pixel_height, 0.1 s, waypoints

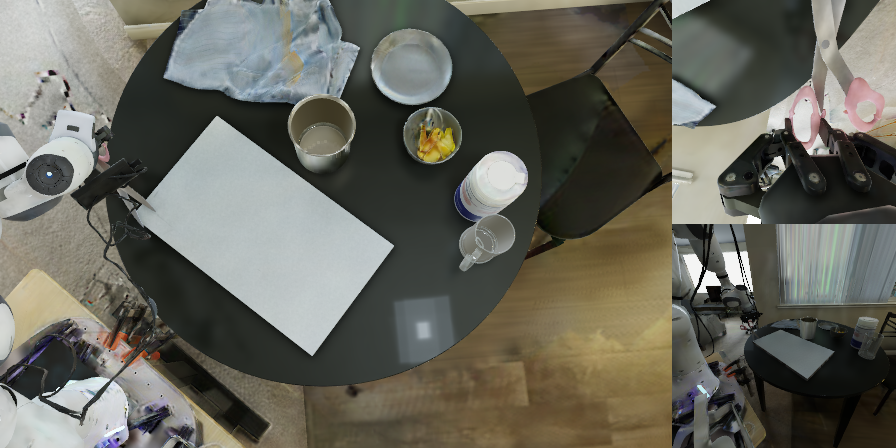R -542 1206 423, -19 86 47, -82 12 -56, 39. Camera 1327, 0 98 19, 100 0 0

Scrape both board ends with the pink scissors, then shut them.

R089128137504503505461
